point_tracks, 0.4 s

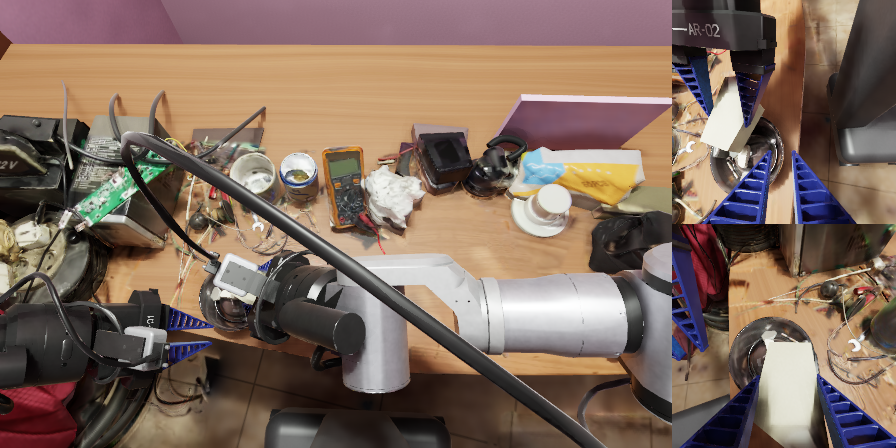R -127 98 625, -63 1 78, 34 -89 29, 56. L -188 161 585, 74 14 66, -6 99 -14, 22. Camera 703, -3 -32 -95
0: (296.8, 297.6, 0.531)
1: (243.7, 310.7, 0.614)
2: (263.5, 264.5, 0.636)
10: (114.8, 339.0, 0.505)
11: (204.5, 350.1, 0.582)
12: (207.6, 320.2, 0.588)

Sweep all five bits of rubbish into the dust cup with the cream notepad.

0: (334.6, 296.6, 0.529)
1: (277.6, 306.8, 0.613)
2: (293.5, 267.1, 0.632)
10: (114.8, 338.9, 0.505)
11: (204.5, 349.9, 0.582)
12: (207.6, 320.1, 0.588)
